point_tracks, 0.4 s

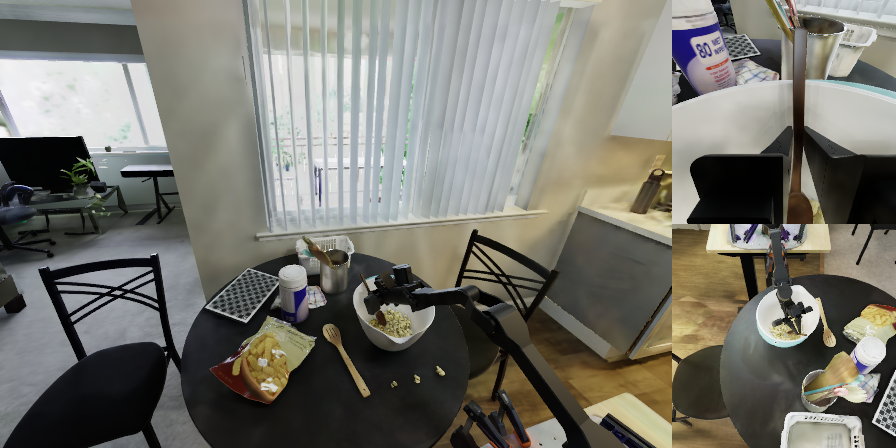R 134 267 1025, -59 16 79, 73 -31 61, 7. Camera 810, 1 -91 -42
0: (395.4, 295.7, 0.931)
1: (368.8, 295.7, 1.017)
2: (373.5, 292.4, 1.034)

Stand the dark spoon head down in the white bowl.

0: (394.9, 296.0, 0.933)
1: (366.8, 297.2, 1.013)
2: (374.7, 291.5, 1.042)
